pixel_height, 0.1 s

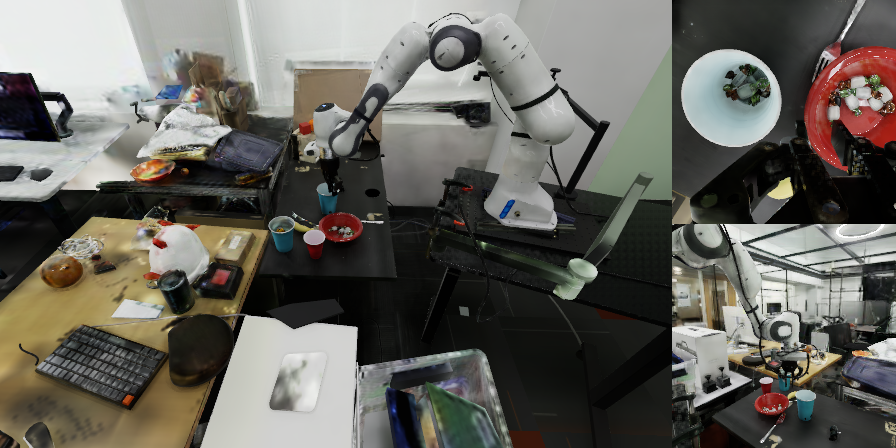R -11 766 1111, 8 100 4, 49 -1 -87, 23. Camera 926, 0 64 76, 100 0 0

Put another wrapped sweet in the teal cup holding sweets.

R336199148499480503501
